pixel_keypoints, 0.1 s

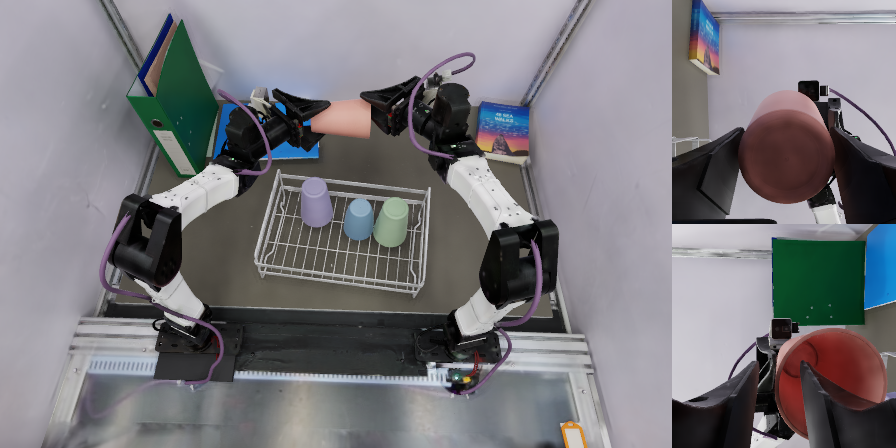R 69 -264 841, -68 -60 42, 11 48 87, 35. L -28 -241 876, 73 -59 33, 0 -49 -87, 70. Camera 970, 0 -47 -88

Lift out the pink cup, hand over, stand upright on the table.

R574358500531312518532322482 L446381500487328521488351481
